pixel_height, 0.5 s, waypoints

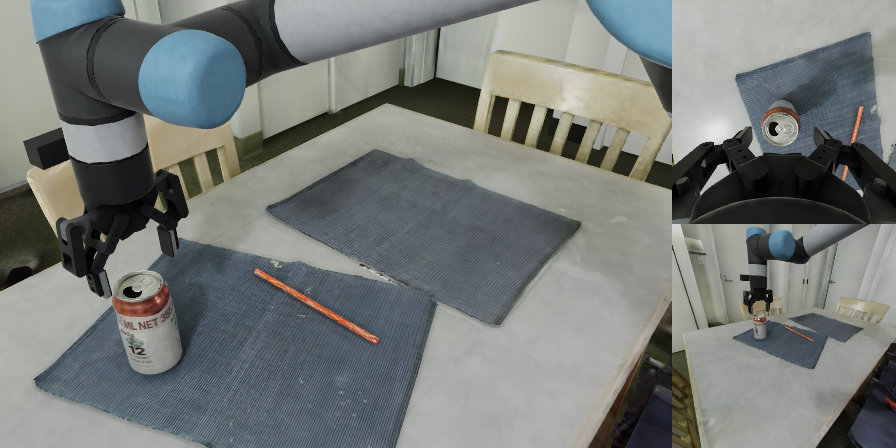R -226 412 527, 0 100 0, 59 0 81, 85. Camera 556, 0 55 83, 100 0 0

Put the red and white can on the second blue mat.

R136280133500500500501
